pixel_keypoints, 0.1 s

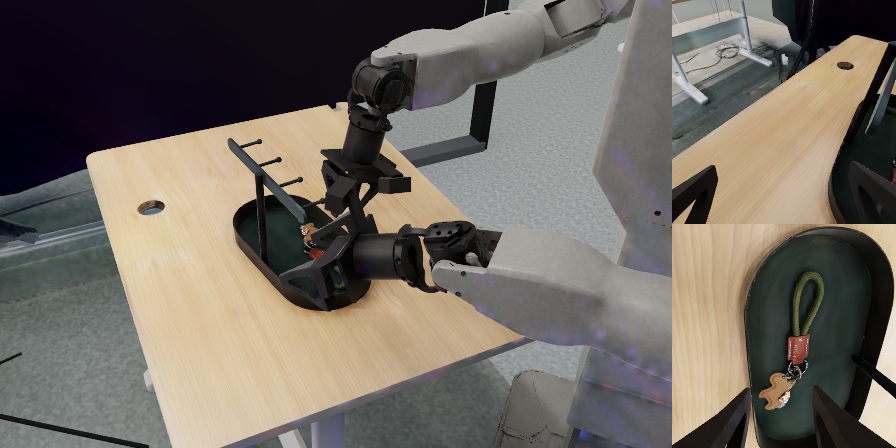R 16 -26 1098, -22 86 45, -80 11 -59, 42. L -41 45 899, -85 4 52, 42 -53 74, 89. Camera 729, 0 -80 -59

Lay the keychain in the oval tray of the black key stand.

R533365507531464508498469506
